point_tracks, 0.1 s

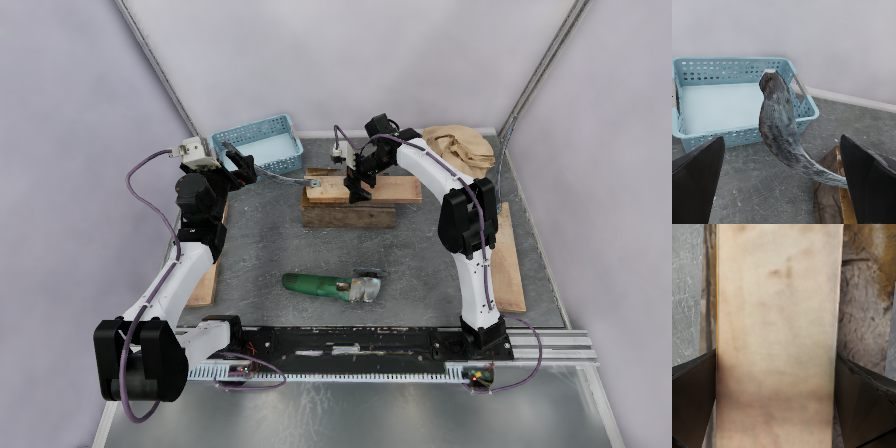R 46 -107 907, -68 34 65, 4 -87 49, 80. L -259 -158 764, 0 -87 50, 95 -15 -26, 86. Camera 855, -3 -49 -87
0: (382.7, 169.9, 0.830)
1: (351.1, 202.1, 0.883)
2: (351.4, 174.8, 0.932)
10: (224.2, 200.6, 0.704)
11: (251.8, 156.9, 0.750)
12: (215.2, 165.3, 0.777)

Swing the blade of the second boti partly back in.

0: (383.0, 172.0, 0.832)
1: (352.5, 199.2, 0.895)
2: (352.3, 183.0, 0.925)
10: (227.8, 190.2, 0.723)
11: (254.8, 148.6, 0.770)
12: (219.3, 157.0, 0.798)
